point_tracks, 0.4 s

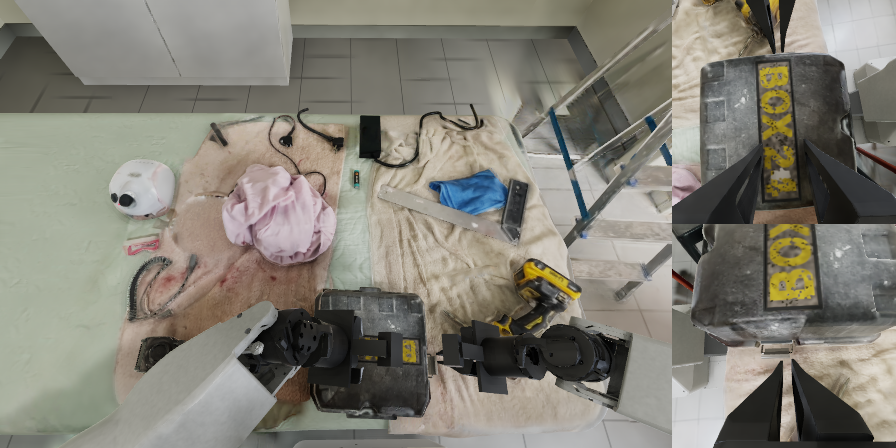R 191 236 581, -57 33 75, 7 -89 45, 10. L 34 210 543, 47 39 79, -8 91 -40, 46. Camera 678, 1 -46 -89
0: (510.2, 356.2, 0.490)
1: (445.1, 367.6, 0.574)
2: (443.8, 349.3, 0.587)
10: (319.4, 343.6, 0.448)
11: (355.6, 373.4, 0.530)
12: (357.9, 330.5, 0.556)

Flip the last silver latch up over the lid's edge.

0: (502.8, 358.4, 0.483)
1: (437.7, 371.5, 0.564)
2: (436.1, 352.9, 0.578)
10: (313.4, 347.7, 0.467)
11: (346.0, 376.4, 0.550)
12: (347.7, 334.9, 0.578)
